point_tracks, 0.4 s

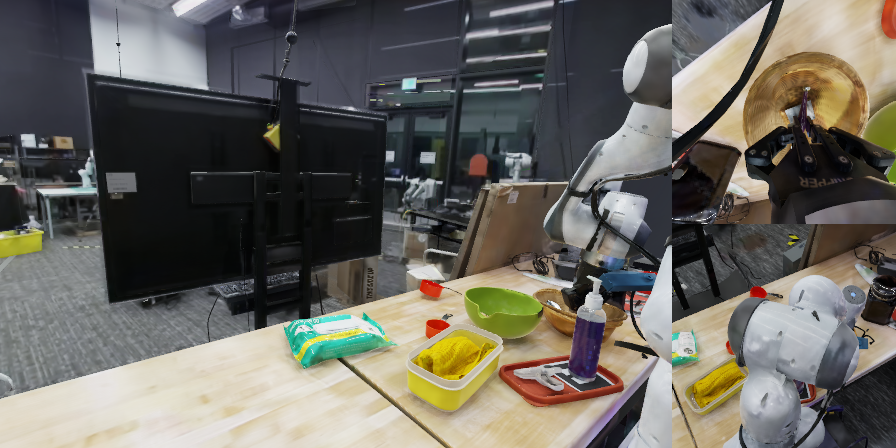R 647 250 900, -6 92 38, -99 -1 -13, 16. Camera 429, 3 -98 -18
0: (592.9, 278.6, 0.854)
1: (583.0, 316.9, 0.903)
2: (570.9, 317.1, 0.898)

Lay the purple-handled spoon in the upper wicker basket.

0: (593.0, 278.6, 0.857)
1: (587.2, 316.8, 0.906)
2: (567.4, 317.4, 0.898)
